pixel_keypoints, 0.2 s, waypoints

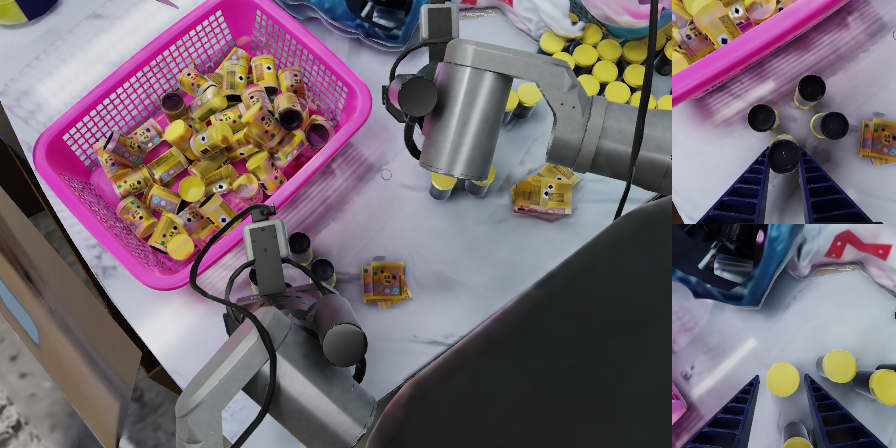R 119 -164 959, -2 -27 96, 100 -3 2, 47. L -60 86 867, -10 -18 98, 98 -19 7, 28. Camera 899, 0 -33 -94

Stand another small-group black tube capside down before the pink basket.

R606332516564315515618313514 L454665515465611513434620514
